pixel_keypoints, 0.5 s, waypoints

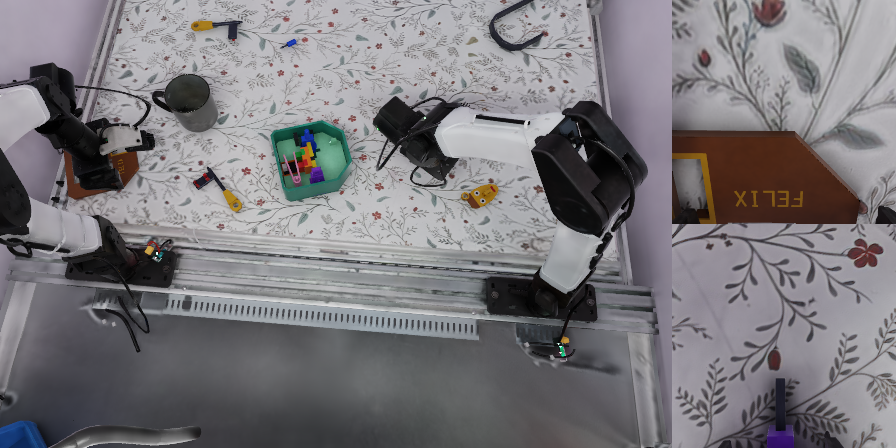R 205 -144 926, 31 -10 94, 78 60 -19, 44. L -450 -115 905, 8 29 95, 29 91 -30, 85. Camera 854, 1 -31 -95

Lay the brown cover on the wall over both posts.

R591392500584383501611411499 L247378514286455512278384513
